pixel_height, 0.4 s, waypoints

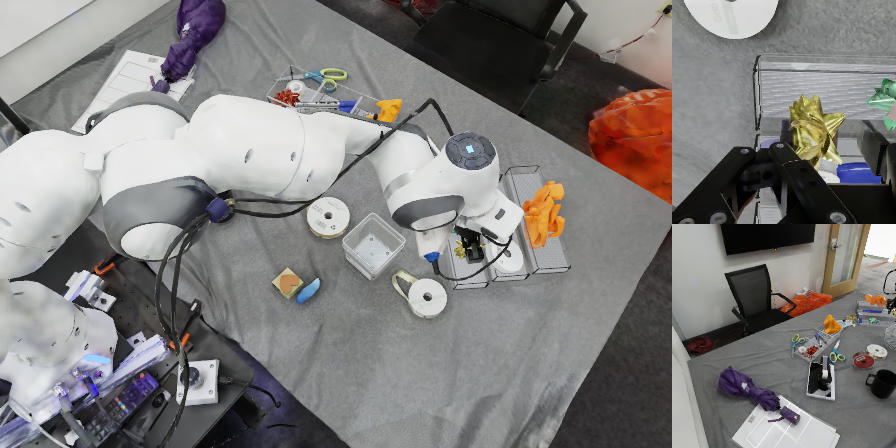R 275 875 396, 24 97 1, -7 1 100, 52. Camera 985, 0 89 45, 100 0 0

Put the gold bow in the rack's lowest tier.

R472243102501501499460
